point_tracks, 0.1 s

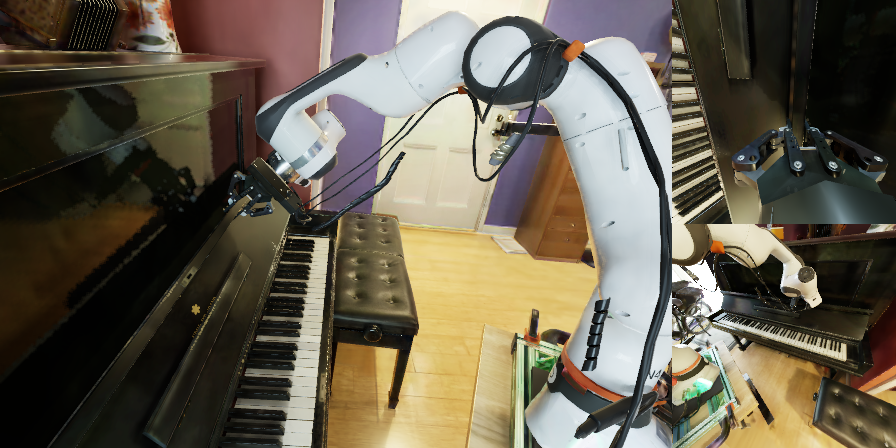R -261 -32 901, -76 58 29, -65 -70 -30, 22. Camera 588, 10 -90 -42
0: (266.0, 181.9, 0.867)
1: (238.6, 217.2, 0.908)
2: (226.3, 205.4, 0.895)

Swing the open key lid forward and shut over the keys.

0: (289.3, 181.1, 0.866)
1: (253.1, 208.7, 0.899)
2: (248.1, 202.5, 0.893)
